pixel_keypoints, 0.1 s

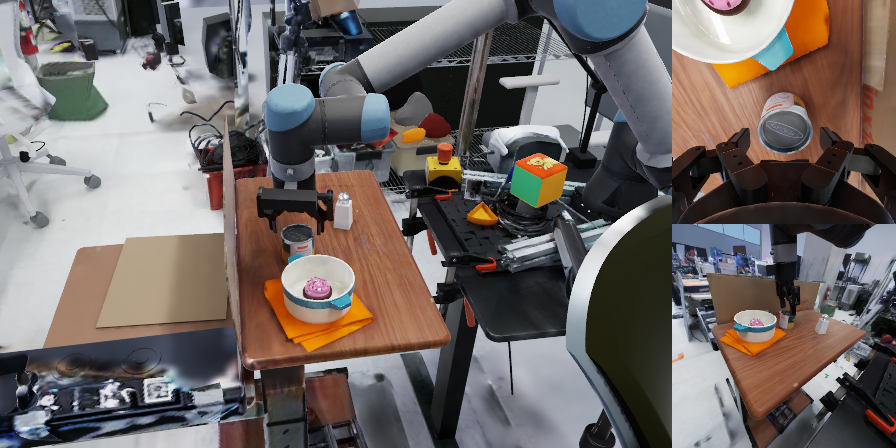R -74 7 1055, -1 67 75, -100 -5 3, 76. Camera 675, 2 -83 -56

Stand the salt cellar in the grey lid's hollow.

R463412496489485494443482495
